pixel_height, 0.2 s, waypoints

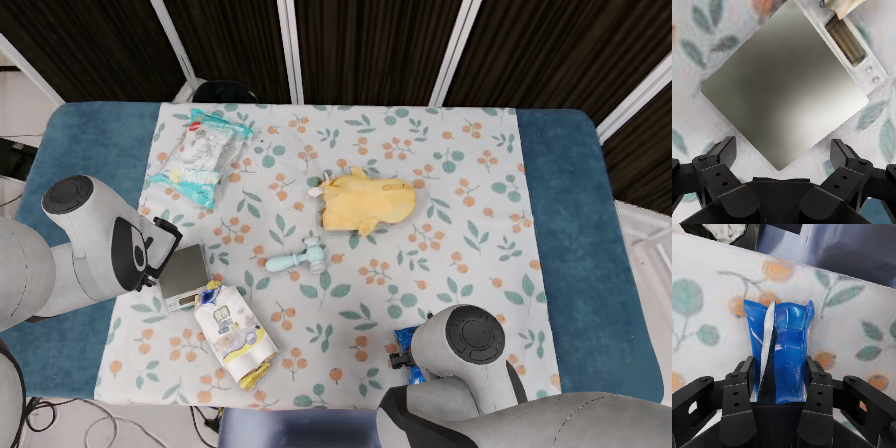R 162 814 60, -1 100 0, -97 -1 -23, 41. L -368 827 251, 0 100 0, -38 0 -93, 85. Camera 842, 0 92 38, 100 0 0

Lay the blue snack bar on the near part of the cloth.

R419357030500500500460
